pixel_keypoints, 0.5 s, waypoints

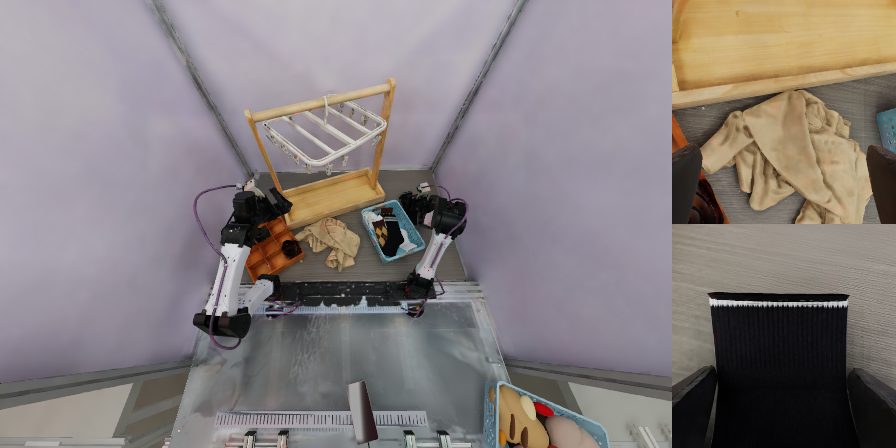R 409 -138 1130, -28 -66 70, 96 -25 15, 72. L -223 -66 800, 19 -50 85, 86 -33 -39, 88. Camera 950, -3 -50 -86

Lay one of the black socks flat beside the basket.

R584485499566468502578464500 L430497500455468500435483500
